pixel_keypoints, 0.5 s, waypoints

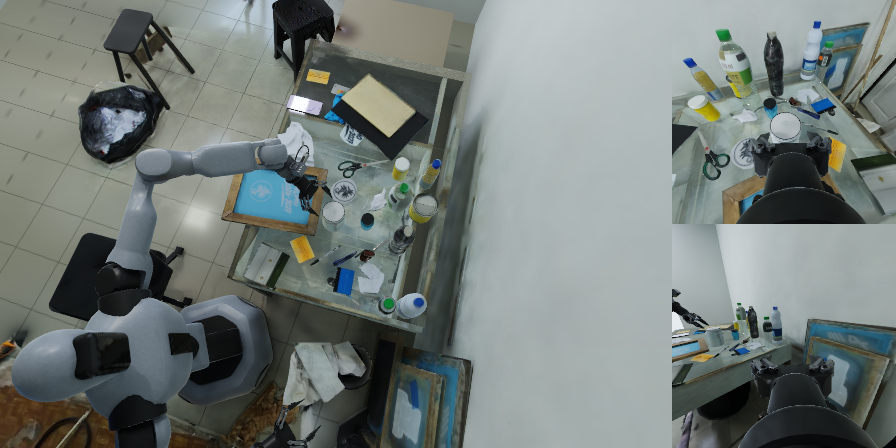R -75 590 1136, 80 -45 41, 57 79 -24, 90. L -42 -66 1370, 56 57 60, -54 80 -26, 90. Camera 1441, 0 -29 -96

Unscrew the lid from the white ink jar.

L474445498485492500501458498
